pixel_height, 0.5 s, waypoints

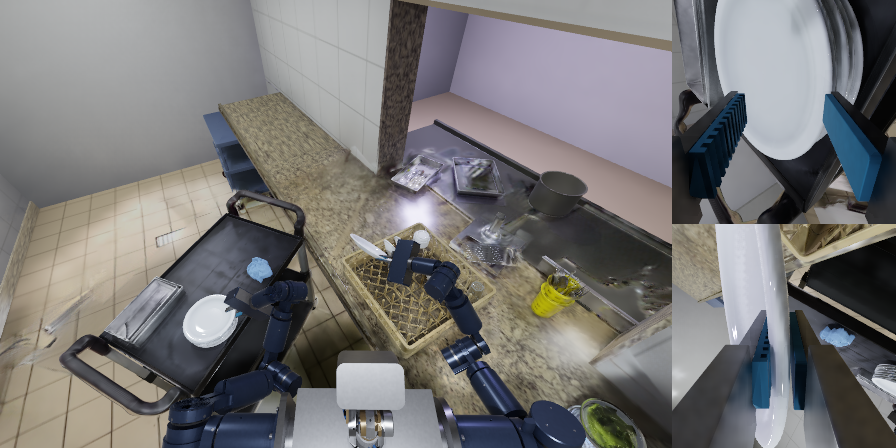R 148 896 688, -61 53 59, -32 51 -80, 8. L -430 1007 520, -73 67 11, 67 74 -10, 40. Camera 1181, -2 71 70, 100 3 0

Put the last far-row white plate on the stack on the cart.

R358280255552439458492 L233312174500500500501
